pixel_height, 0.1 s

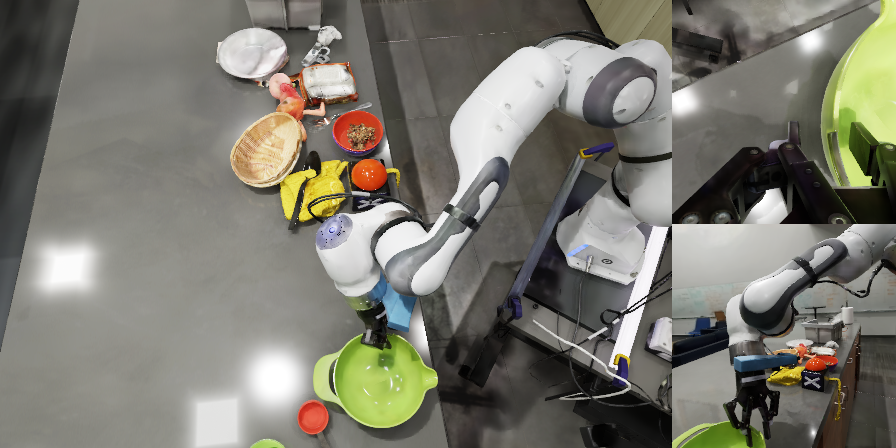R 109 962 219, 34 89 -29, -37 -16 -92, 38. Camera 1033, 0 89 45, 100 0 0

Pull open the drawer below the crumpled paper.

R392331093500501501500
